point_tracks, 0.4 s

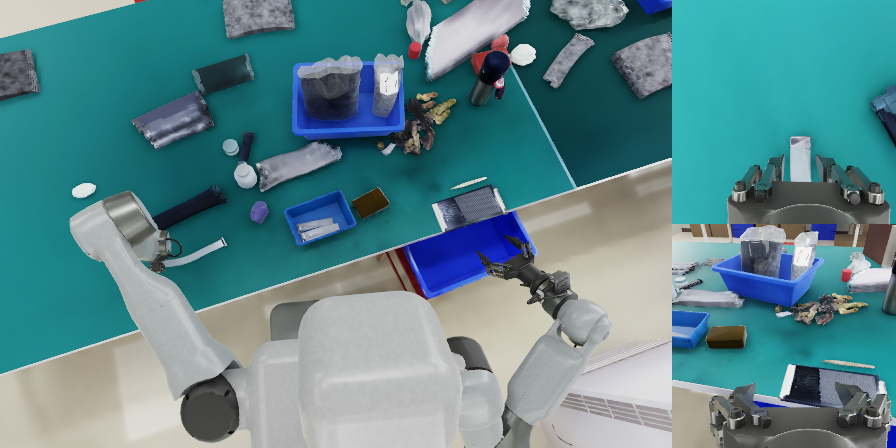R 419 54 1162, -41 -52 75, 87 -48 14, 89. L -543 122 1342, -25 29 92, -5 -96 29, 37. Camera 1326, -1 -29 -96
0: (523.9, 270.5, 1.071)
1: (474.5, 253.9, 1.154)
2: (507.5, 234.2, 1.169)
10: (156.8, 254.3, 1.231)
11: (162.7, 254.0, 1.350)
12: (161.4, 272.1, 1.334)

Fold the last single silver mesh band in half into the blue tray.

10: (156.8, 254.0, 1.234)
11: (162.5, 257.2, 1.350)
12: (161.7, 268.5, 1.339)
